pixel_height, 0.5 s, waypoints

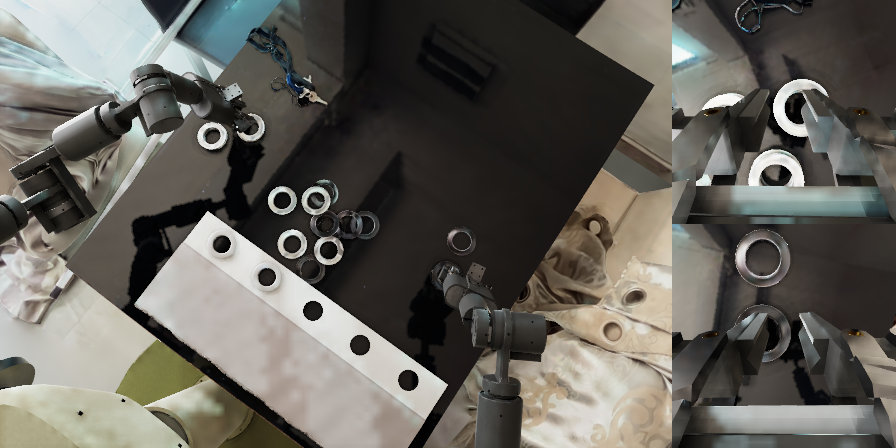R 272 1151 108, 15 94 32, 91 0 -42, 28. L -210 1145 481, 31 93 20, 54 0 -84, 29. Camera 1202, 0 98 19, 100 0 0

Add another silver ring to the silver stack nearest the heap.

R462277051500500500503 L306187043498529502501
